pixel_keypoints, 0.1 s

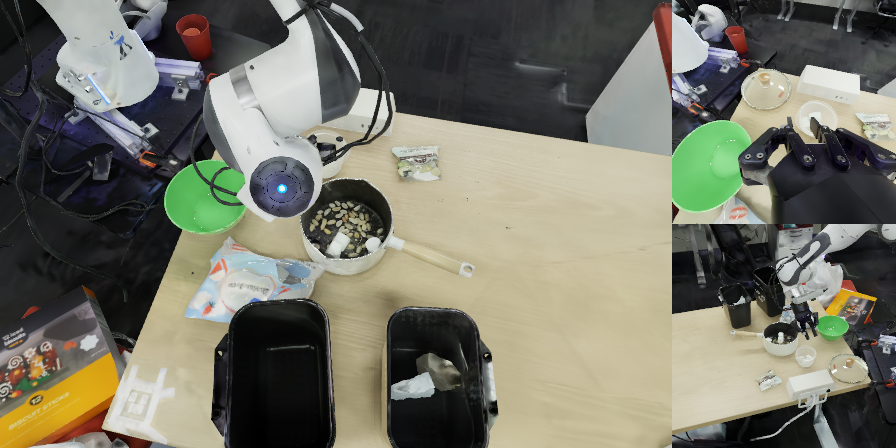R -71 -136 795, -4 -29 96, 100 -6 3, 37. Camera 765, 0 -45 -89

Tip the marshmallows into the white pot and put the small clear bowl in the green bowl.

R460404501446390501481388501
